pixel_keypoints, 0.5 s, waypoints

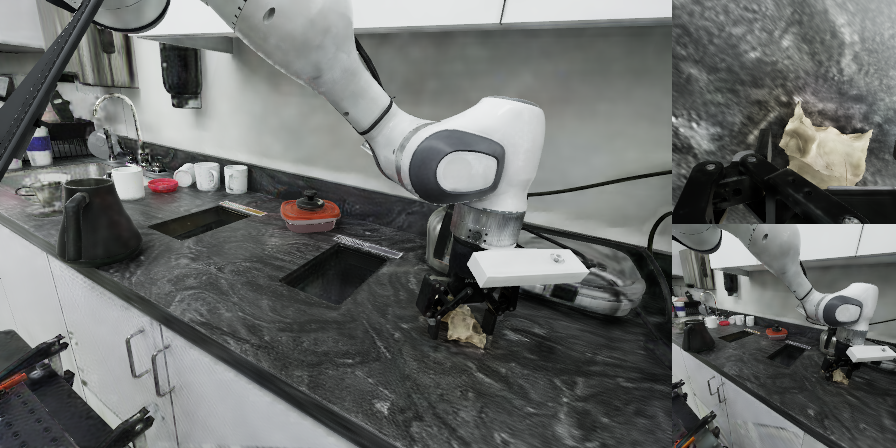R 195 174 526, -6 93 35, -98 0 -18, 88. Camera 348, 7 -93 -36

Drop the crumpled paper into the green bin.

R638560507641659501602663515
